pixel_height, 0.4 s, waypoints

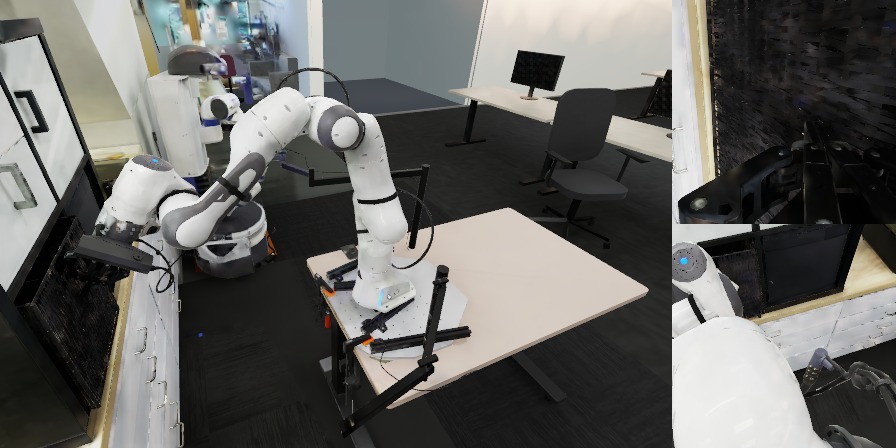R -560 537 582, -56 79 -24, -73 -61 -30, 1. Camera 791, 0 53 85, 100 0 0

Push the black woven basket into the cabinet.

R069292256500500501501
